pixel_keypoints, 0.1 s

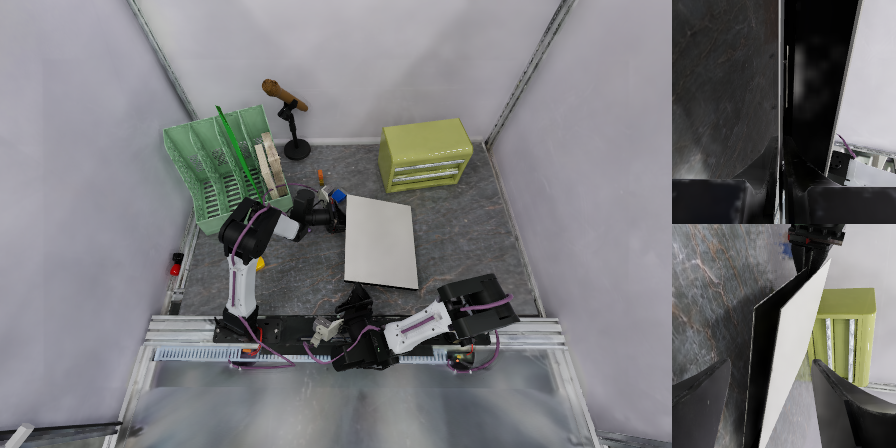R 51 198 874, -37 -65 66, 12 -74 -66, 61. L 63 2 1021, 95 -5 30, 24 -46 -86, 2. Camera 948, -3 -49 -87

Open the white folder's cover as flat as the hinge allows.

R537658494516610487522590489 L484504500520500504518502496
